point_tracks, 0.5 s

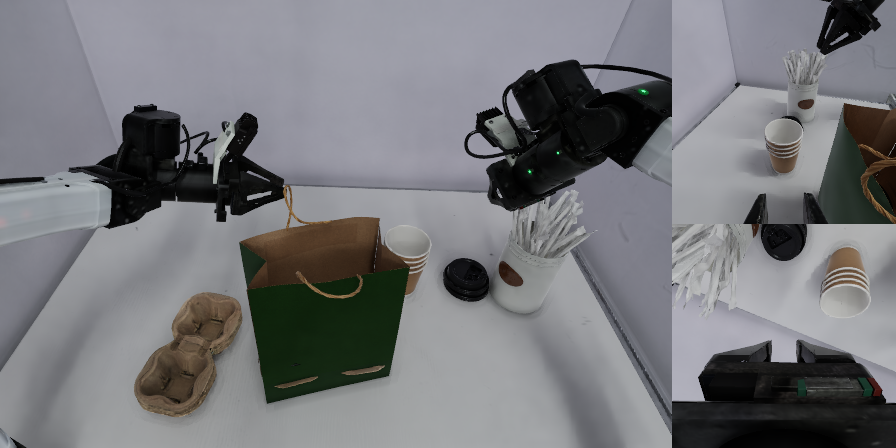R 252 -46 644, -9 22 97, -92 37 -17, 22. L -90 -56 648, 95 3 32, 22 64 -73, 22. Camera 676, 3 -75 -66
0: (546.9, 165.5, 0.528)
1: (513.2, 188.8, 0.648)
2: (489.9, 198.5, 0.641)
10: (194.5, 182.4, 0.610)
11: (278.8, 195.4, 0.633)
12: (275.5, 179.7, 0.664)

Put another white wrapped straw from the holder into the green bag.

0: (546.5, 170.0, 0.567)
1: (529.6, 195.4, 0.683)
2: (504.7, 203.7, 0.682)
10: (194.5, 182.6, 0.610)
11: (278.8, 195.8, 0.633)
12: (275.4, 179.7, 0.664)
